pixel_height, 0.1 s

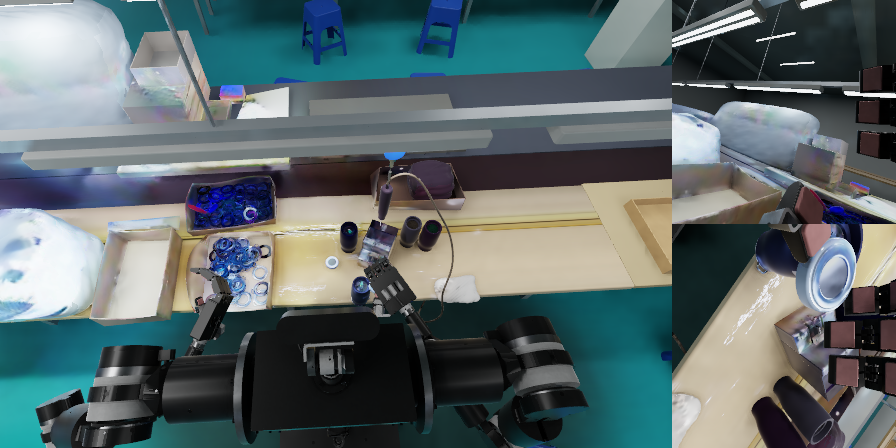R 143 1258 476, -81 55 22, 25 -3 97, 48, tips -28 91 160, -18 151 177, -36 160 142, -32 179 115. L -517 1197 434, -6 59 81, 5 81 -59, 83, tips -27 -96 160, -5 -182 188, -12 -206 164, -11 -223 134. Camera 1467, -1 86 51, 100 1 0

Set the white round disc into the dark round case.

R374285209499500499499t501500500i500500500m500501501r500500500 L198292271500500500499t499500500i500500500m500500500r500500500
